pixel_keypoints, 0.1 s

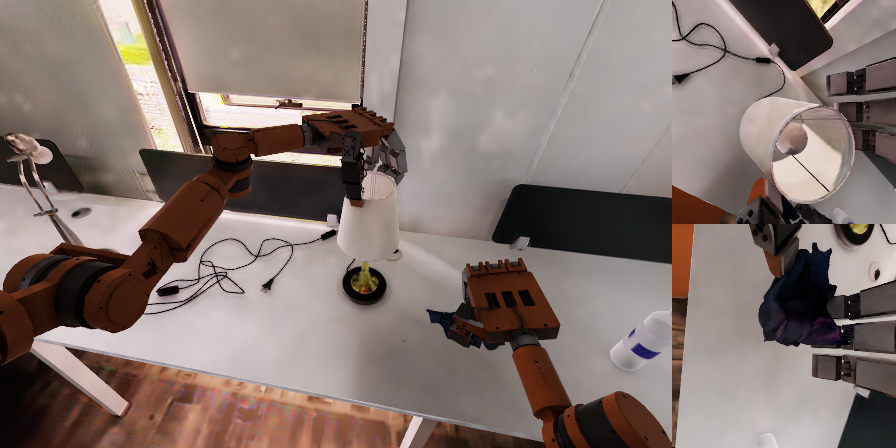R 298 226 698, 5 85 53, -83 33 -45, 48, tips -132 -49 135, -155 -111 128, -125 -134 129, -101 -159 117. L 62 -78 720, -9 88 47, 22 -44 87, 80, tips -128 41 142, -187 154 121, -156 178 123, -114 187 116. Base. Camera 786, 0 -75 -66

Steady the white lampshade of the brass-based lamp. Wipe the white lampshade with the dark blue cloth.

R633580501632630503620656493t500500500i499500500m500500500r501501500 L535368500530439496524460504t500500500i499501500m500500500 B500500500
